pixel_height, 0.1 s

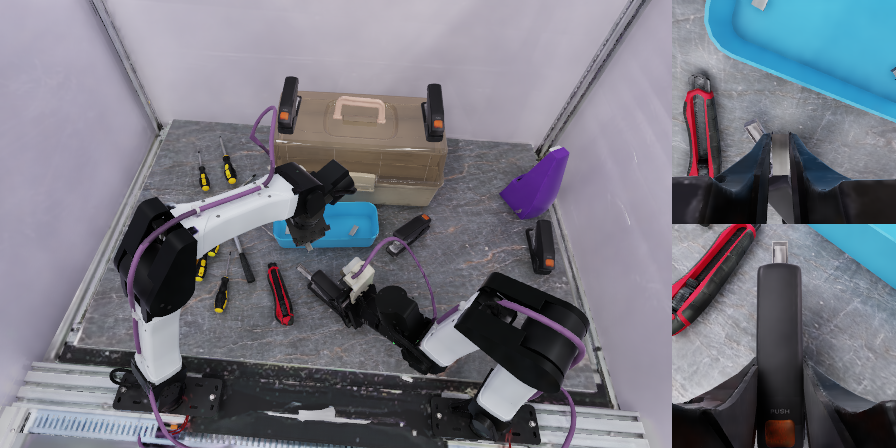R 14 805 346, -70 32 64, 67 0 74, 29. L -57 746 458, -16 90 41, 91 -2 41, 11. Camera 854, 1 83 55, 100 -1 0

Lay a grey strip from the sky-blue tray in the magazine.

R337296049500500500471 L298248099497470503489
